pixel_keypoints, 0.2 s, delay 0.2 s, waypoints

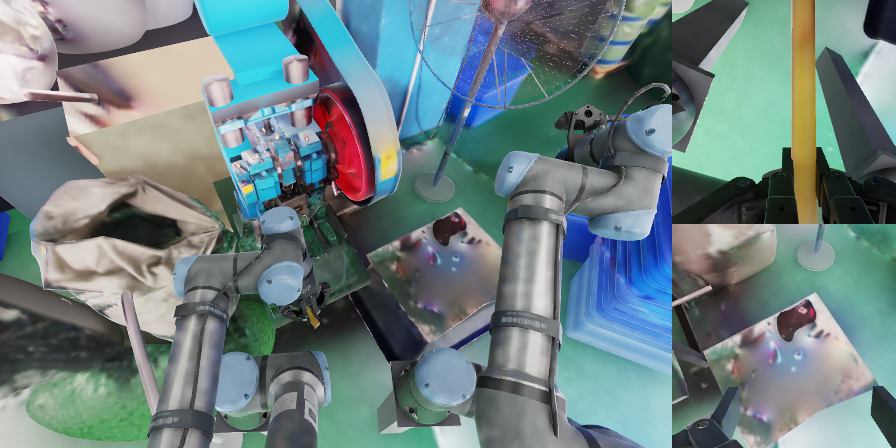R 462 -104 812, -1 9 100, 100 0 2, 87. L -59 236 879, 17 79 59, 86 -41 30, 15. Camera 1089, 1 -57 -82

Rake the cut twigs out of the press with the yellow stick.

L497633469507672481501678485
